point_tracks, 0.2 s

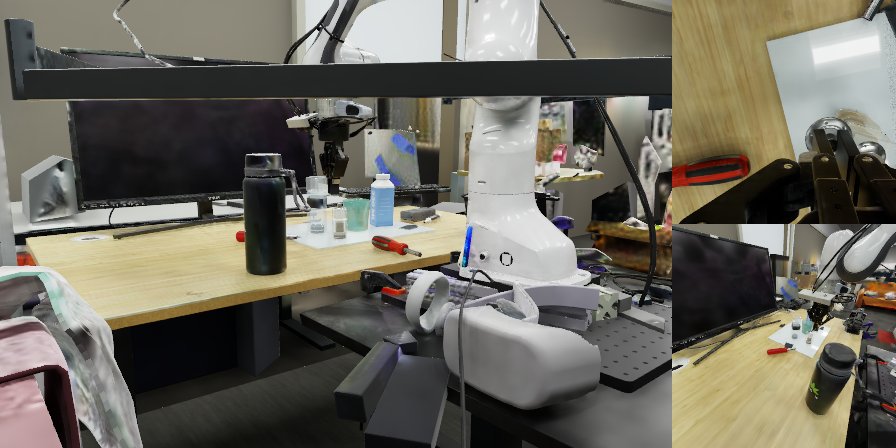R -7 -85 1302, -2 99 17, -37 -16 92, 9. Camera 286, 0 -98 -18
0: (333.9, 138.8, 1.282)
1: (335.2, 189.4, 1.289)
2: (330.9, 188.2, 1.315)

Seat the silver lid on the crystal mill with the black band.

0: (327.1, 127.3, 1.312)
1: (328.7, 176.7, 1.325)
2: (326.2, 176.0, 1.343)
